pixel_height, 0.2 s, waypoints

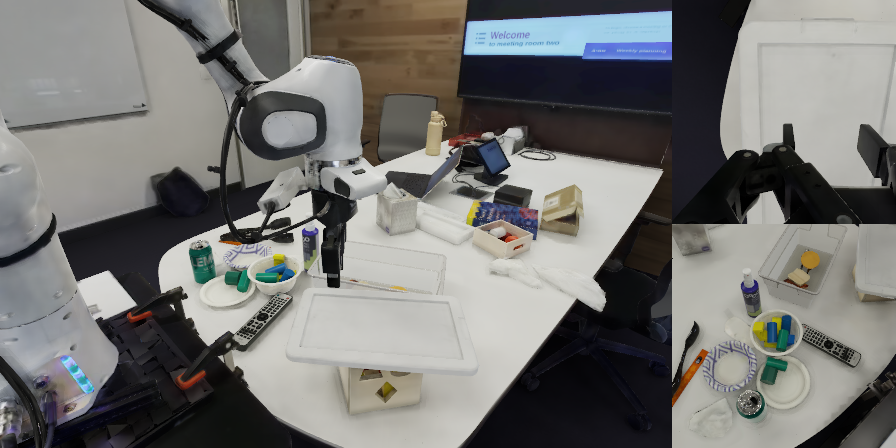R -5 364 541, 0 100 0, 12 0 99, 51. Camera 635, 0 44 90, 100 1 0

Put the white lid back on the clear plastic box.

R334282276500497500499
